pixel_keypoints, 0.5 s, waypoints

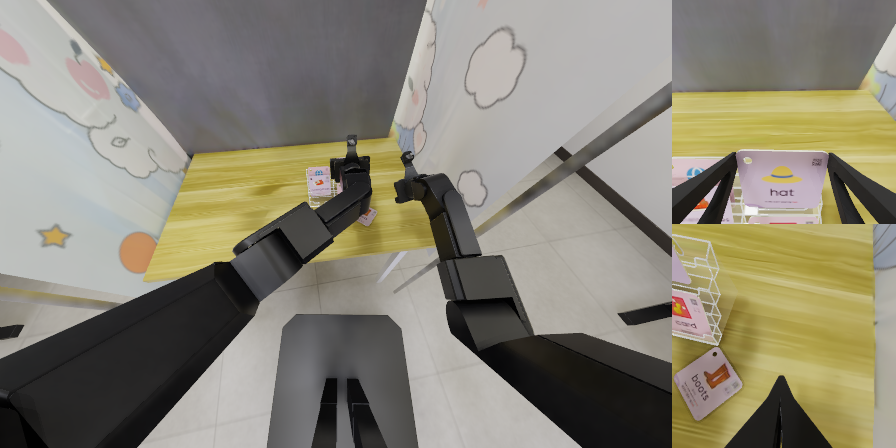R 210 -117 641, -19 -14 97, 95 -29 15, 0. L 39 -214 641, -9 -63 77, 100 -9 4, 78. Base. Camera 596, -1 -50 -86

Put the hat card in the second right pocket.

R583447500 L516430511522406510498409509 B500500500
